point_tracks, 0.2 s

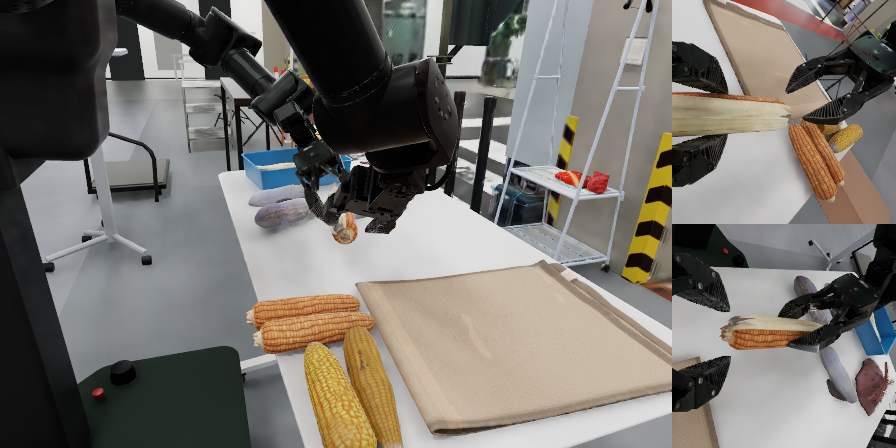R 25 6 765, -22 34 91, 97 21 16, 53. L 11 -17 876, 37 81 -45, -88 47 12, 42. Camera 426, 0 -92 -40
0: (371.3, 200.1, 0.655)
1: (329.7, 223.3, 0.759)
2: (371.0, 232.1, 0.770)
10: (320.1, 168.5, 0.930)
11: (327.9, 222.7, 0.880)
12: (356.0, 207.7, 0.872)

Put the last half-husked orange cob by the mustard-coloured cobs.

0: (367.5, 204.4, 0.670)
1: (326.7, 226.6, 0.774)
2: (367.8, 235.3, 0.786)
10: (320.0, 168.5, 0.930)
11: (328.5, 222.4, 0.880)
12: (355.4, 208.0, 0.872)
